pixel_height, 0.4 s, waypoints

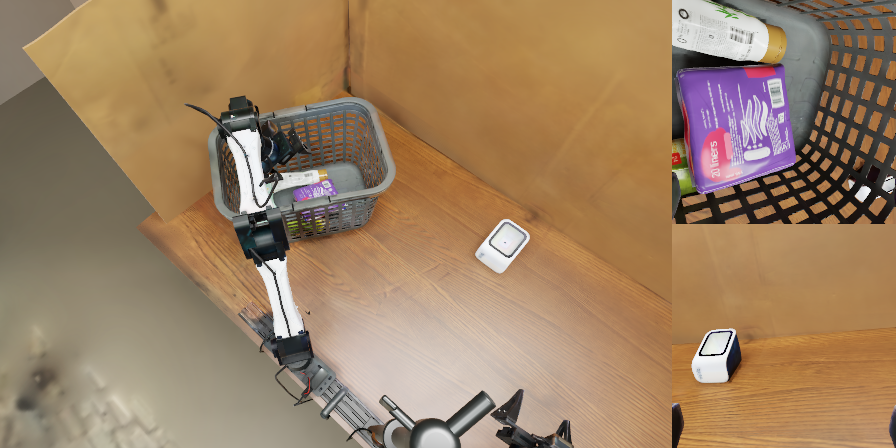R 394 950 54, 54 2 84, 83 16 -54, 101. L -131 923 640, 51 83 21, 75 -56 36, 101. Camera 1150, -2 89 45, 100 2 0

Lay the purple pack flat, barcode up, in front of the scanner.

R542410200 L300204091506536475500
